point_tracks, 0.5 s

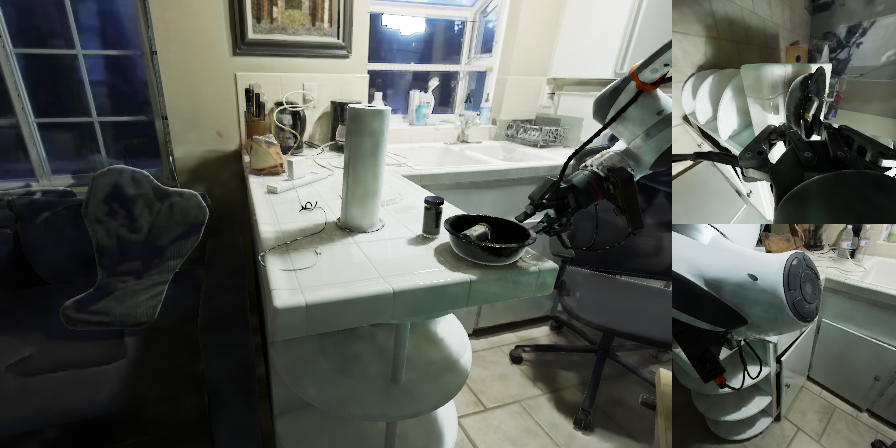R 405 5 760, -83 55 8, -53 -74 -41, 42. Camera 341, 1 -93 -38
0: (574.8, 195.0, 0.751)
1: (529.5, 236.6, 0.773)
2: (520.6, 215.2, 0.747)

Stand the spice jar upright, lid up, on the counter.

0: (595.2, 166.5, 0.731)
1: (550.3, 212.5, 0.754)
2: (538.4, 187.3, 0.731)
